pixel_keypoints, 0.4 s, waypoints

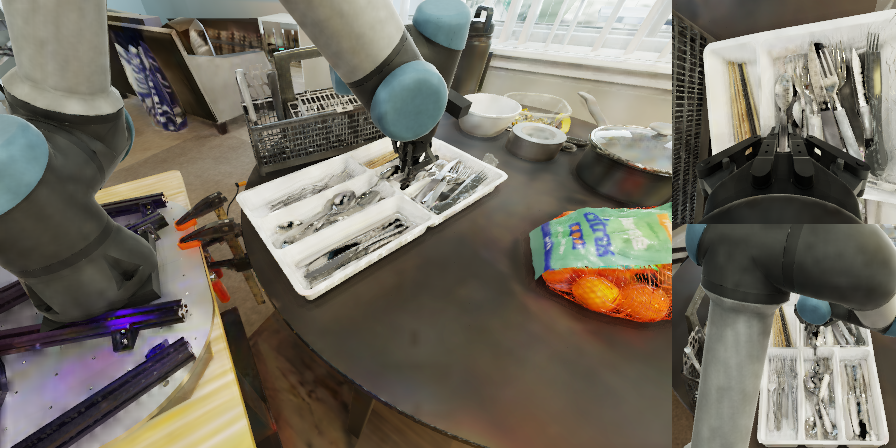R 160 -128 610, 6 52 86, 54 71 -46, 11. Camera 382, -3 -71 -70

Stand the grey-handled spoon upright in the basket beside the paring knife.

R581355508565412509576427504
